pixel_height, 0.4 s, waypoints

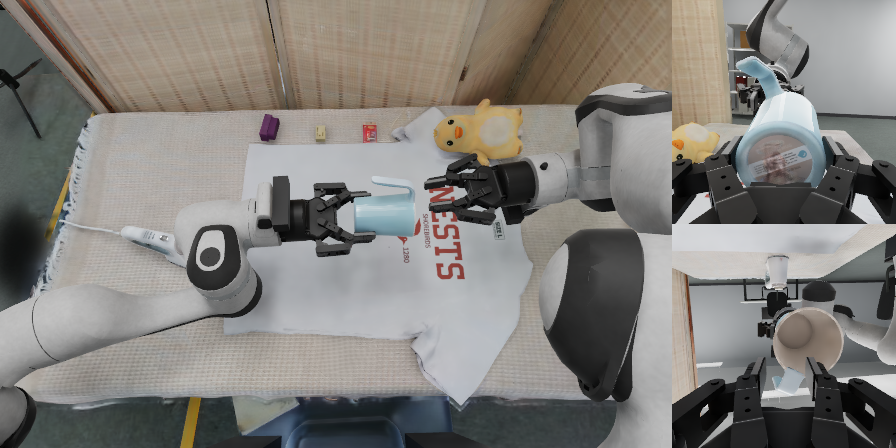R 159 610 319, -99 8 -10, 10 -2 -99, 36. L 35 627 287, 100 1 6, 6 -4 -100, 67. Camera 842, -3 92 40, 100 3 0

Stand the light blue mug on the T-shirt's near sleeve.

R431186227502500509501 L360206224505501499460
